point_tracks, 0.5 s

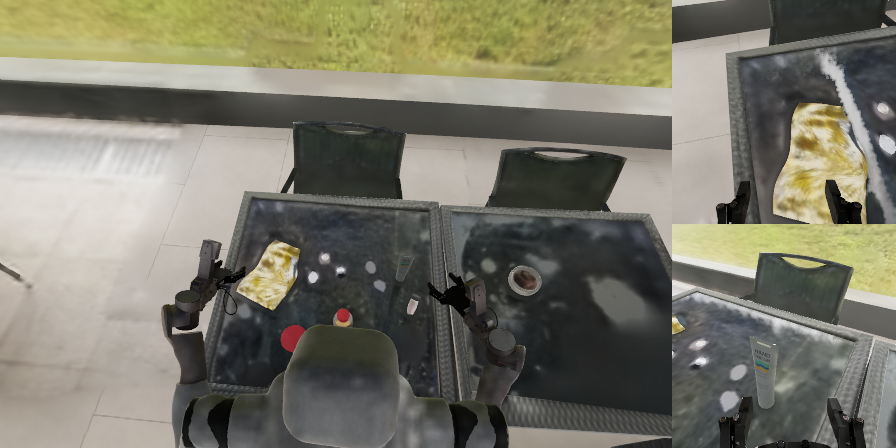R 323 176 1214, -41 -55 72, 90 -35 24, 70. L -325 133 1230, 22 -31 93, 96 24 -14, 70. Camera 1292, -1 -56 -83
0: (467.0, 309.3, 1.127)
1: (429.0, 287.3, 1.203)
2: (453.7, 275.8, 1.225)
10: (211.7, 284.3, 1.119)
11: (244.7, 270.6, 1.224)
12: (217.9, 263.3, 1.237)

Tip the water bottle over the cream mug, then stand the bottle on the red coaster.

0: (454.8, 317.6, 1.131)
1: (411.4, 306.7, 1.189)
2: (429.7, 287.1, 1.224)
